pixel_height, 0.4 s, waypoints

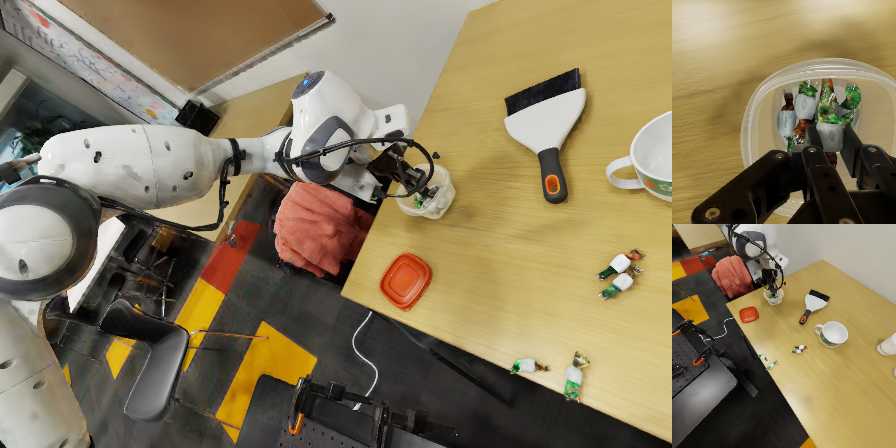R -267 564 541, -1 100 0, -66 -1 75, 20. Camera 631, -54 59 60, 74 67 0

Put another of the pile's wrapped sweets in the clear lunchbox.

R424191059499499499480
